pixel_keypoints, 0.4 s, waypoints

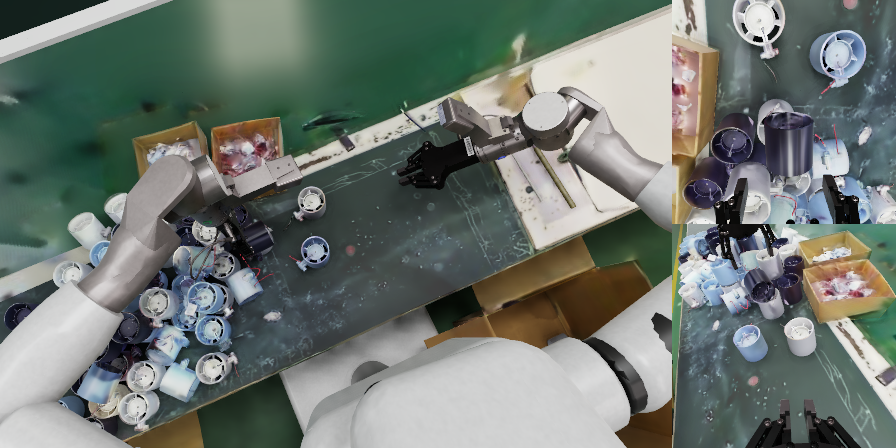R 127 -88 883, -83 31 46, -9 -90 43, 13. L -176 14 860, 7 26 96, 47 85 -26, 70. Camera 983, 0 -23 -97

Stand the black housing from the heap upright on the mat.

R629393500569439501566420499 L399492570421555556401497559
